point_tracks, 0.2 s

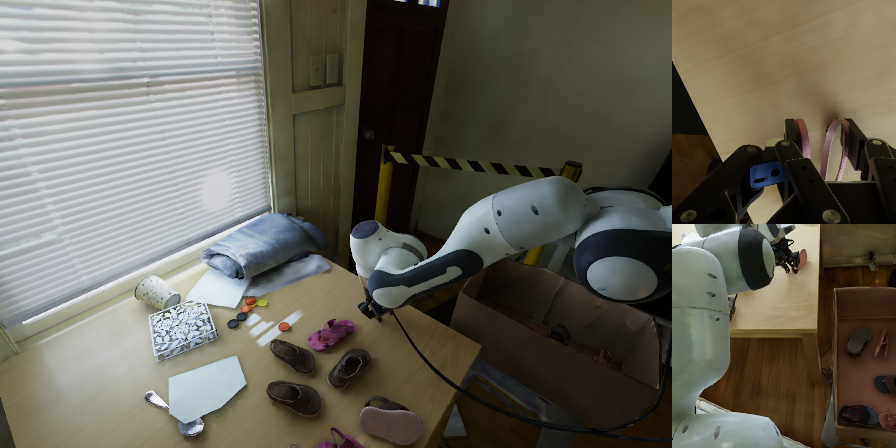R 144 270 974, 23 75 62, -86 45 -24, 39. Camera 754, 3 -85 -52
0: (378.2, 289.2, 0.900)
1: (392.1, 309.5, 0.981)
2: (375.9, 319.6, 0.967)

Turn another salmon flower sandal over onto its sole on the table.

0: (378.6, 286.5, 0.893)
1: (387.2, 310.6, 0.969)
2: (381.7, 314.1, 0.964)
